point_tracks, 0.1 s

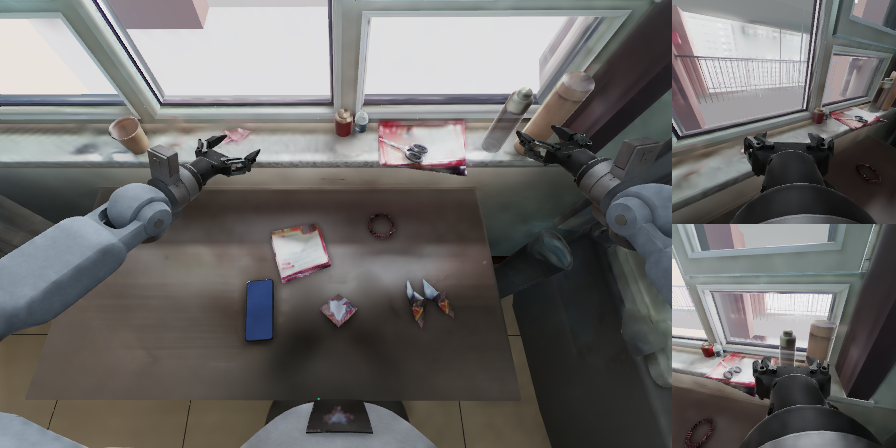R 445 -209 729, -16 -66 73, 98 -16 7, 81. L -224 -195 787, 42 -58 70, 89 41 -20, 96. Camera 906, -1 -43 -91
0: (573.1, 157.6, 0.641)
1: (514.2, 133.4, 0.725)
2: (556.6, 127.0, 0.732)
10: (208.3, 165.8, 0.704)
11: (263.2, 151.8, 0.776)
12: (223.2, 134.5, 0.799)

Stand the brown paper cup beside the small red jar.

0: (572.9, 157.6, 0.641)
1: (514.3, 133.4, 0.725)
2: (556.3, 127.0, 0.732)
10: (190.6, 168.9, 0.696)
11: (247.3, 154.1, 0.769)
12: (206.6, 136.9, 0.791)
